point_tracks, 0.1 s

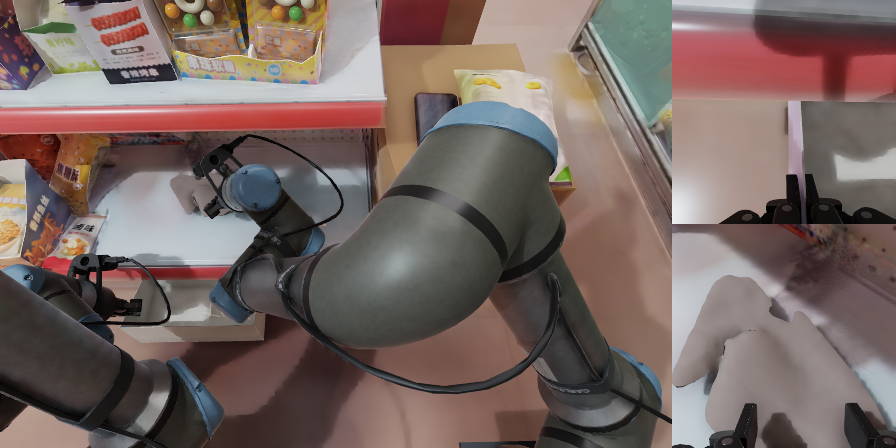R -253 -69 902, -42 -5 91, 71 -64 29, 60. L -460 199 885, 11 31 94, 99 -9 -9, 5. Camera 945, -1 -51 -86
0: (236.6, 193.2, 0.794)
1: (213.3, 205.1, 0.891)
2: (240.5, 183.7, 0.914)
10: (97.7, 305.2, 0.772)
11: (139.5, 310.8, 0.884)
12: (129.0, 311.6, 0.886)

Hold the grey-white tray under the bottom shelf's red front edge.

0: (235.9, 191.2, 0.787)
1: (212.4, 203.1, 0.885)
2: (239.6, 181.8, 0.908)
10: (97.6, 305.2, 0.772)
11: (139.2, 310.8, 0.884)
12: (129.2, 311.6, 0.886)
